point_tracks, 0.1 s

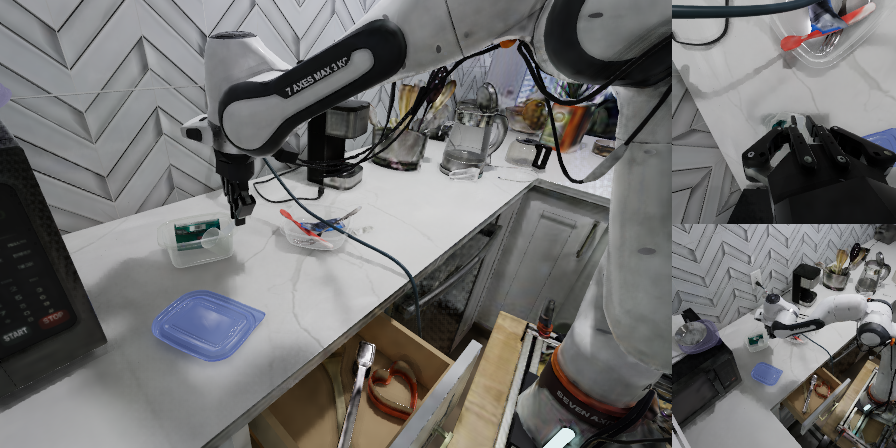R -209 -16 692, -16 76 63, 54 60 -59, 23. Camera 446, 5 -85 -52
0: (236.0, 167.7, 0.616)
1: (234.3, 210.8, 0.704)
2: (241.7, 222.8, 0.679)

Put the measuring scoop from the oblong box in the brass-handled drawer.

0: (235.6, 169.0, 0.618)
1: (234.1, 211.8, 0.707)
2: (241.5, 223.8, 0.681)
